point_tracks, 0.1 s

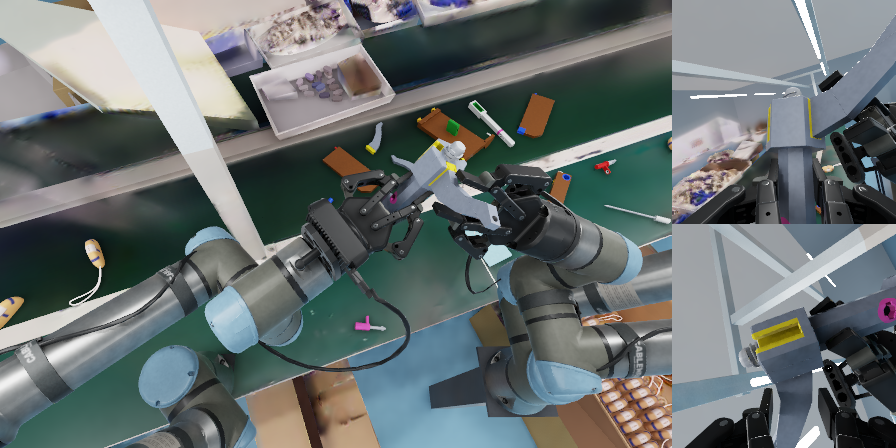R 142 -35 449, -89 -29 -34, -44 74 52, 45. L 115 -54 517, 80 -57 17, 59 79 -17, 32. Camera 1008, -2 -46 -89
0: (525.7, 224.0, 0.490)
1: (470.3, 173.1, 0.433)
2: (438.1, 214.9, 0.466)
10: (349.6, 234.7, 0.496)
11: (430.5, 199.5, 0.512)
12: (407.1, 170.9, 0.521)

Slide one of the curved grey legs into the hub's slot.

0: (527.2, 224.2, 0.490)
1: (472.2, 173.4, 0.433)
2: (440.0, 215.0, 0.466)
10: (349.6, 234.6, 0.496)
11: (423.2, 190.6, 0.515)
12: (414.1, 179.5, 0.518)
